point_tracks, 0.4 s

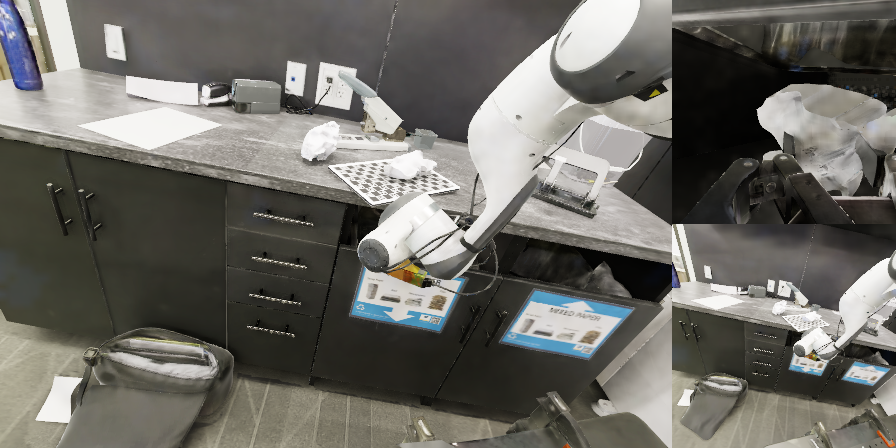R 237 9 924, 49 -15 86, -85 -31 43, 50. Camera 347, 17 -83 -53
0: (408.1, 234.8, 0.821)
1: (433.5, 231.4, 0.909)
2: (409.4, 223.4, 0.939)

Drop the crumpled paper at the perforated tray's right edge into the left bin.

0: (404.5, 237.8, 0.837)
1: (434.5, 235.7, 0.922)
2: (398.0, 223.4, 0.964)
